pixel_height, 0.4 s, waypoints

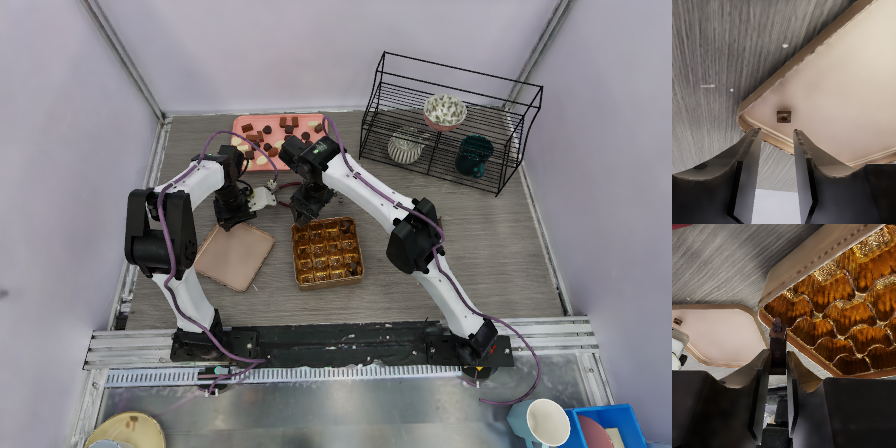R -95 829 434, -16 99 5, 79 15 -60, 14. L -306 903 466, 0 100 1, 29 1 -96, 27. Camera 939, -1 89 45, 100 1 0

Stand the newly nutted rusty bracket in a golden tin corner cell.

R301224106491502501486 L228223036498500500501
